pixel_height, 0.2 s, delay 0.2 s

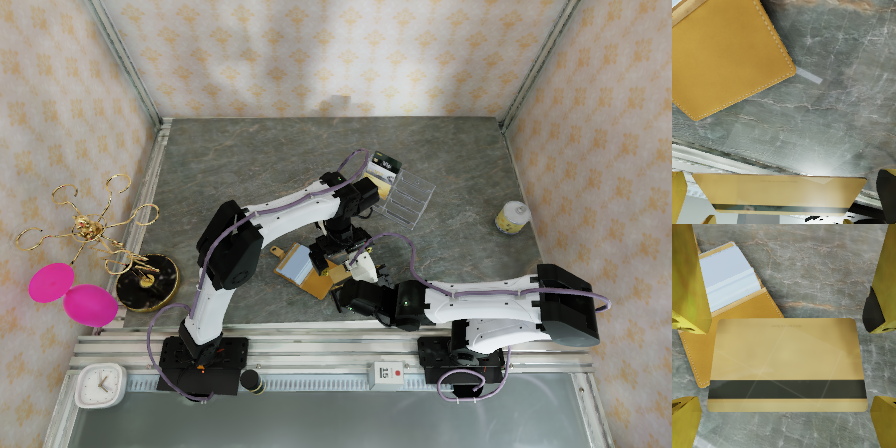R 60 870 338, -33 71 62, 88 -1 47, 84. L 38 874 385, 12 96 -26, 88 1 48, 92. Camera 960, 2 87 49, 100 -2 0

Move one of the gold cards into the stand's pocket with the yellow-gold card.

R354281091500500500491 L344264086500500501482
